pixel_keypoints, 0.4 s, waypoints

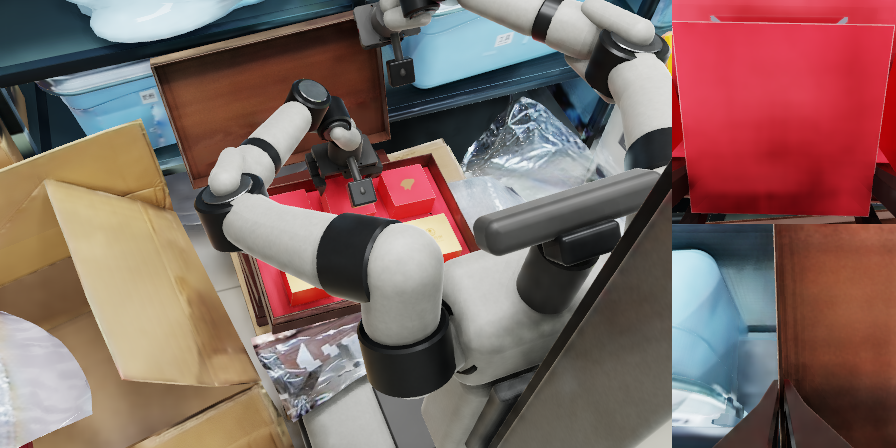R 74 -336 1252, -12 1 99, -96 25 -12, 3. L 10 -71 1286, -5 55 83, -95 24 -21, 77. Camera 1082, 0 -55 -84

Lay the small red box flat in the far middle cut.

R555189500547218500536221500 L511387507477460505534441507
